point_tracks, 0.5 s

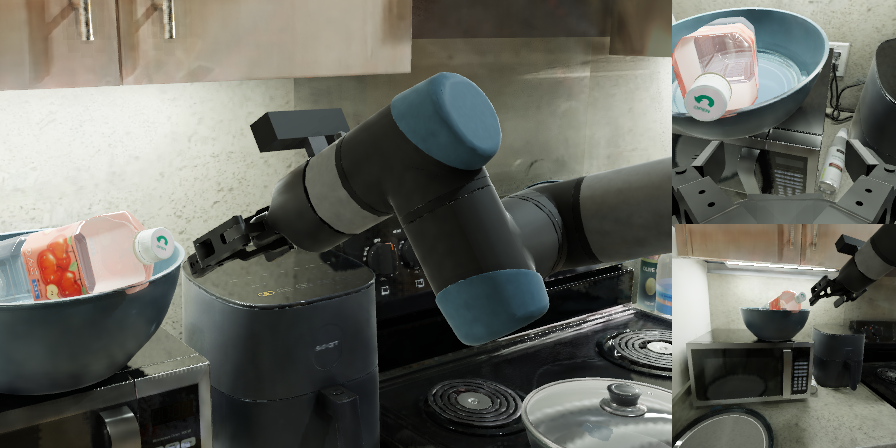R -97 33 803, -64 38 67, 67 -13 73, 85. Camera 648, 0 -97 -23
0: (312.7, 209.1, 0.723)
1: (190.9, 267.4, 0.764)
2: (274.4, 249.5, 0.841)

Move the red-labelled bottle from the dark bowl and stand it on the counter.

0: (285.5, 214.3, 0.669)
1: (138.7, 251.0, 0.698)
2: (222.9, 226.9, 0.782)
